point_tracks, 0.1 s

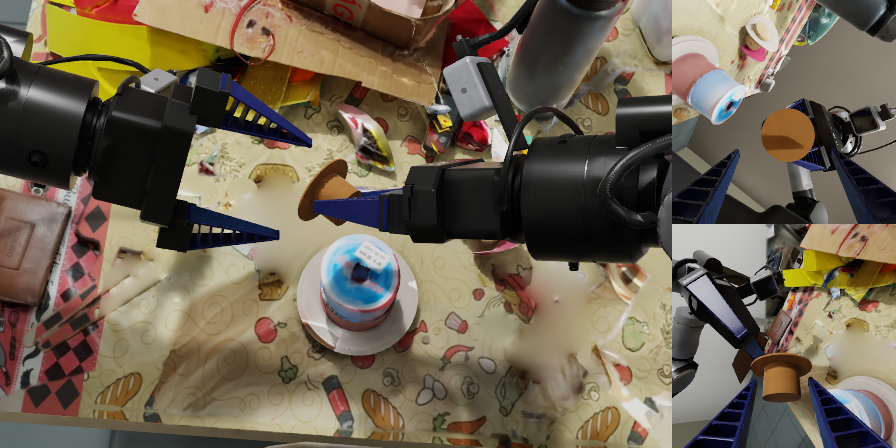R 4 -19 687, -88 -8 48, 48 -13 87, 52. L -42 -30 684, 95 21 23, 30 -76 -57, 93. Camera 835, 0 -32 -95
0: (483.6, 211.2, 0.630)
1: (318.8, 206.1, 0.655)
2: (361.6, 196.2, 0.718)
10: (133.7, 153.3, 0.657)
11: (303.4, 129.3, 0.652)
12: (265.5, 239.9, 0.716)

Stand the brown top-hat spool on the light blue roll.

0: (480.6, 212.6, 0.628)
1: (325.3, 205.8, 0.667)
2: (348.8, 200.3, 0.702)
10: (133.8, 153.2, 0.656)
11: (303.6, 129.6, 0.652)
12: (265.7, 239.7, 0.716)
